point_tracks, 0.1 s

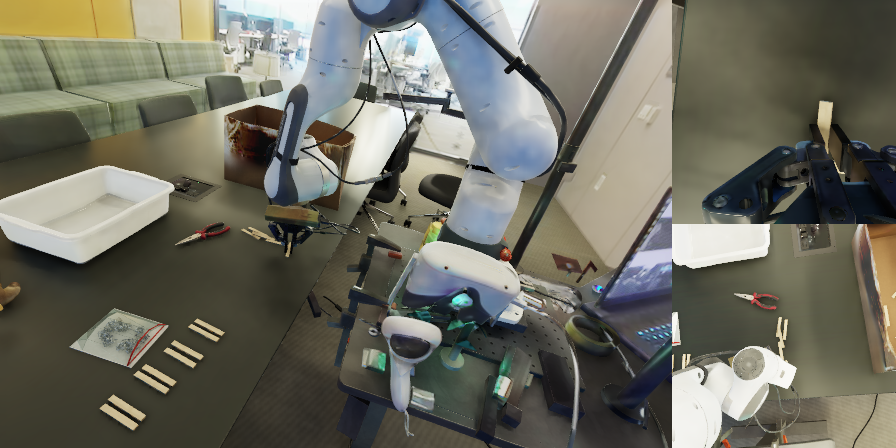R -142 74 983, -16 85 50, -99 -16 -6, 10. Camera 599, 16 -85 -51
0: (292.7, 214.2, 0.923)
1: (293.7, 249.2, 0.984)
2: (284.0, 247.7, 0.983)

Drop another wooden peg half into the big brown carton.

0: (292.8, 213.1, 0.921)
1: (292.4, 248.0, 0.982)
2: (285.6, 247.0, 0.981)
